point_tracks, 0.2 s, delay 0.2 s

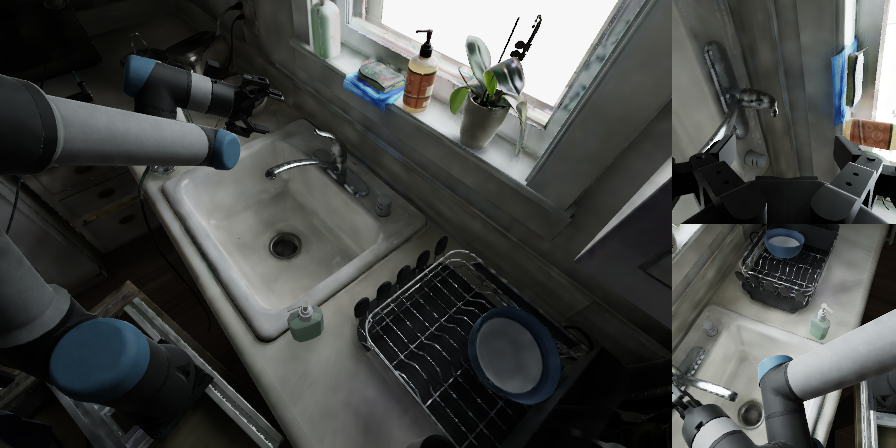R -152 -267 786, 80 5 59, 48 -65 -59, 85. Camera 744, 0 -60 -80
0: (223.4, 100.4, 0.715)
1: (265.8, 131.9, 0.817)
2: (281.5, 95.1, 0.756)

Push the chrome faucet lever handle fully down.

0: (219.7, 99.0, 0.709)
1: (262.8, 130.9, 0.811)
2: (278.4, 93.7, 0.750)
